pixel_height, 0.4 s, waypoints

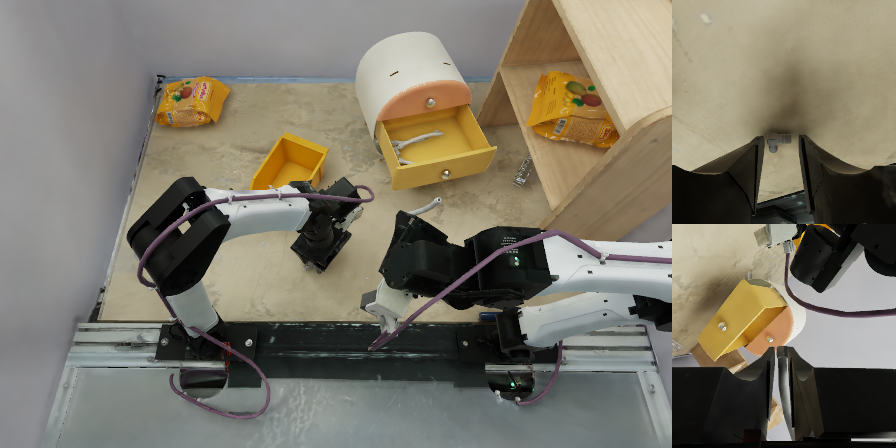R 102 601 311, -37 67 64, -76 -62 20, 13. L -56 860 348, 7 99 12, 81 1 -59, 37. Camera 879, -1 89 46, 100 1 0

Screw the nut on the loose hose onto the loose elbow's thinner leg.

R402223277500499500487 L315260021485500510501
